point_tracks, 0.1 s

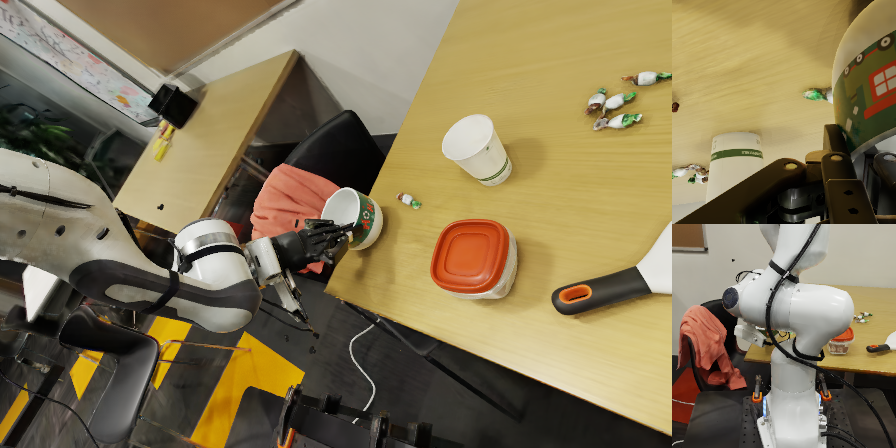R 37 10 797, 90 -31 30, -42 -53 73, 8. Camera 585, -67 -45 -59
0: (297.6, 249.9, 0.762)
1: (358.6, 233.3, 0.787)
2: (351.9, 225.4, 0.808)

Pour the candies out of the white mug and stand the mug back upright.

0: (297.9, 249.3, 0.762)
1: (362.8, 237.7, 0.776)
2: (348.8, 221.1, 0.820)
